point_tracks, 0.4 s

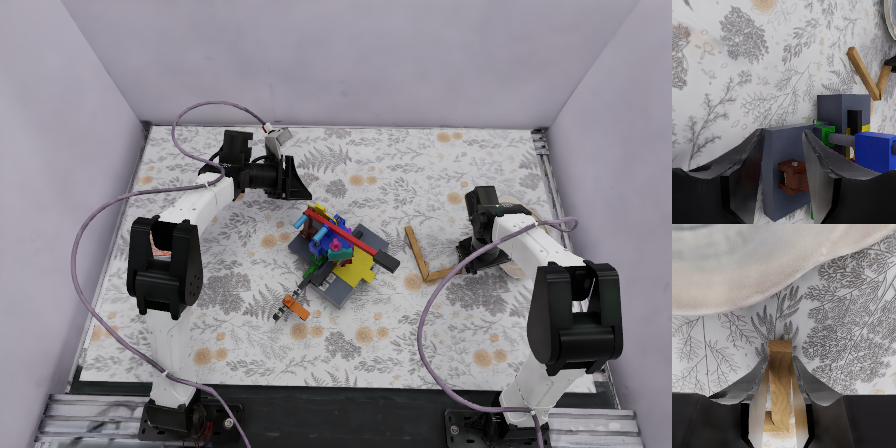R 309 101 945, 25 39 89, 25 86 -44, 17. L -77 -75 962, 81 -3 58, 58 13 -80, 32. Camera 909, 0 -46 -89
0: (469.1, 249.8, 0.838)
1: (463.7, 259.5, 0.953)
2: (469.8, 273.7, 0.937)
10: (257.7, 191.9, 0.892)
11: (309.6, 193.7, 0.941)
12: (298.4, 192.2, 0.983)

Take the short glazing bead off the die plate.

0: (467.9, 249.6, 0.839)
1: (463.9, 262.7, 0.950)
2: (467.2, 270.3, 0.941)
10: (257.7, 191.8, 0.892)
11: (309.7, 193.7, 0.941)
12: (298.3, 192.1, 0.983)
